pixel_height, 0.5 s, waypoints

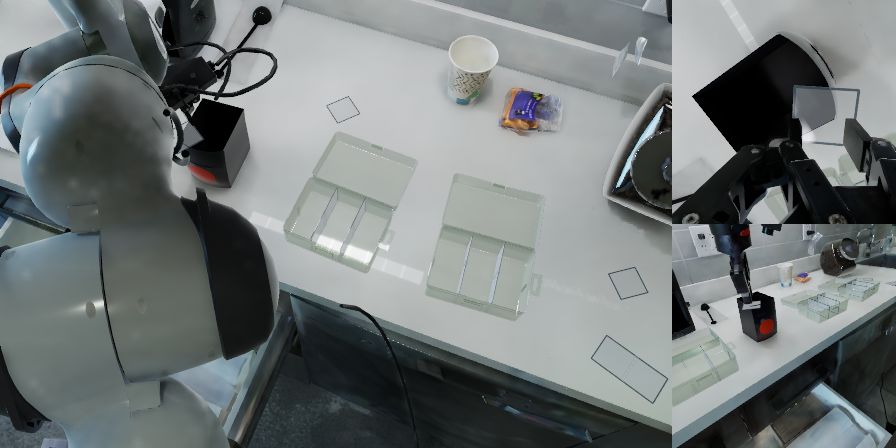R -256 812 593, 14 99 8, -79 16 -60, 33. Camera 962, 0 89 45, 100 0 0

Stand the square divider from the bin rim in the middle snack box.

R153142150553500432497
